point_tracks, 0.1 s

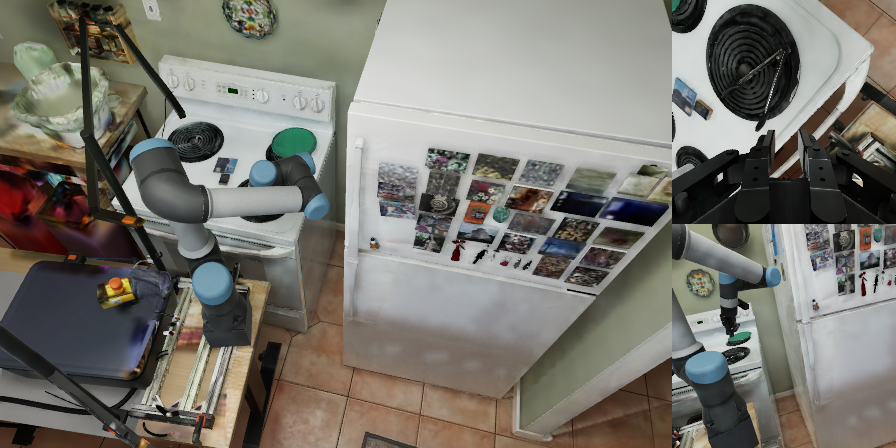R -265 -70 1617, -21 26 94, 38 91 -17, 22. Camera 1481, 0 -58 -81
0: (260.1, 192.0, 1.504)
1: (256.0, 197.7, 1.621)
2: (260.3, 208.9, 1.613)

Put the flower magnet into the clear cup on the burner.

0: (250.0, 205.8, 1.484)
1: (250.5, 205.9, 1.604)
2: (252.1, 218.1, 1.599)
